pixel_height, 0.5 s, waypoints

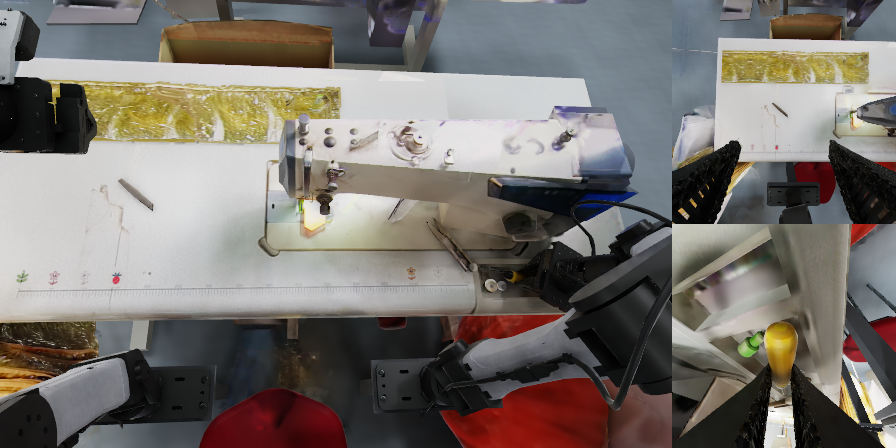R 405 720 188, -29 94 18, -36 6 -93, 21. L -285 421 270, -1 89 46, 100 -1 3, 94. Camera 723, 8 93 37, 100 -9 0

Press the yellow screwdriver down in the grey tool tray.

R532275031504498494479 L045126302
